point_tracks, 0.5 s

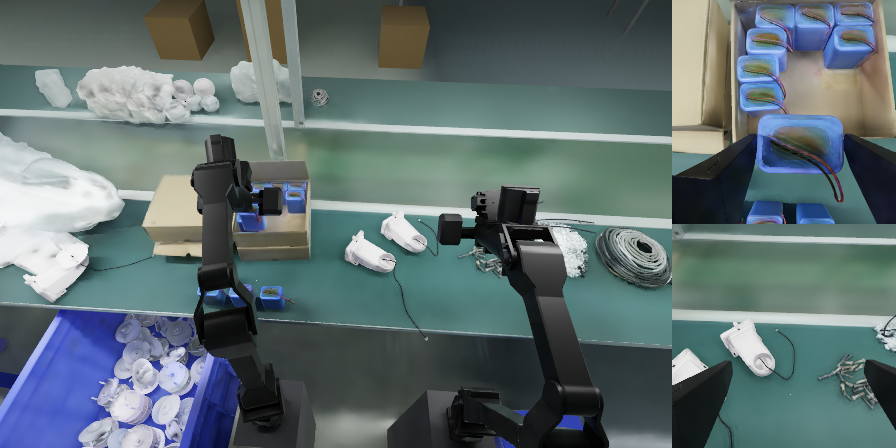R 302 -4 735, 2 -25 97, 100 2 -2, 86. L -215 -40 819, 0 15 99, 100 1 0, 53. Camera 876, 1 -62 -79
0: (496.6, 237.6, 0.619)
1: (448.4, 221.6, 0.736)
2: (496.6, 222.5, 0.734)
10: (234.0, 196.9, 0.701)
11: (263.7, 208.0, 0.819)
12: (234.3, 207.9, 0.820)

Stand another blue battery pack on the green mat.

0: (496.7, 237.6, 0.619)
1: (448.4, 221.6, 0.736)
2: (496.6, 222.5, 0.734)
10: (218.8, 254.3, 0.736)
11: (246.8, 257.0, 0.854)
12: (226.0, 256.0, 0.856)
